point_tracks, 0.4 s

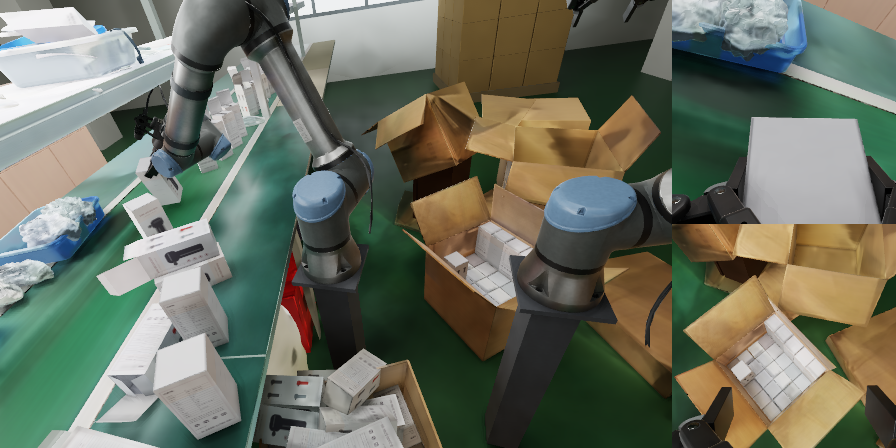R 569 -436 703, 24 38 89, 96 6 -29, 88. L -617 -187 1078, -68 51 53, -16 -81 57, 75. Camera 1314, -13 -80 -59
0: (629.8, -38.9, 0.596)
1: (569.7, 25.2, 0.718)
2: (628.7, 19.5, 0.687)
10: (164.8, 144.8, 1.015)
11: (152.5, 157.8, 1.105)
12: (147.8, 178.0, 1.052)

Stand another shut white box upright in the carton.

10: (164.0, 143.4, 1.011)
11: (151.5, 156.5, 1.101)
12: (146.8, 176.7, 1.048)
